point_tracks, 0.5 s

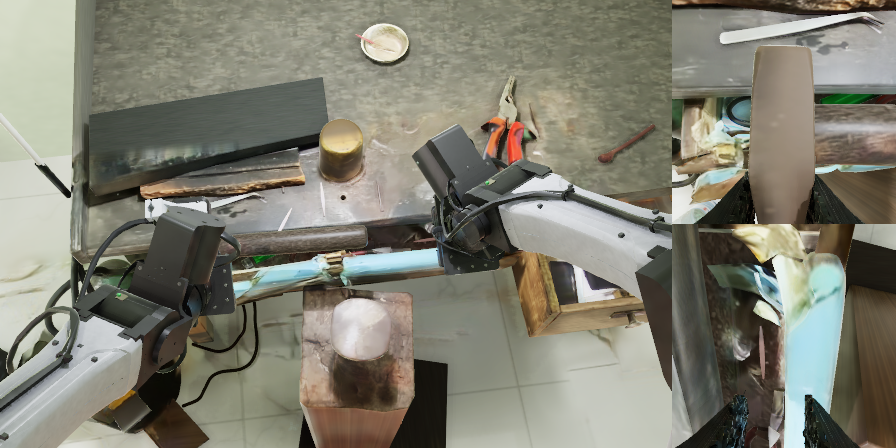R 153 21 908, -2 15 99, 12 98 -15, 29. L -164 55 835, -1 -17 99, 100 -8 0, 26. Camera 836, -1 -41 -91
0: (472.4, 226.1, 0.790)
1: (449.8, 221.6, 0.912)
2: (455.2, 258.5, 0.905)
10: (179.5, 296.8, 0.717)
11: (219.5, 268.1, 0.835)
12: (181.5, 271.1, 0.835)

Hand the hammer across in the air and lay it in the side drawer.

0: (489.5, 196.7, 0.731)
1: (447.2, 201.0, 0.854)
2: (459.2, 258.9, 0.833)
10: (238.6, 293.2, 0.712)
11: (252.7, 265.9, 0.830)
12: (236.2, 268.4, 0.829)
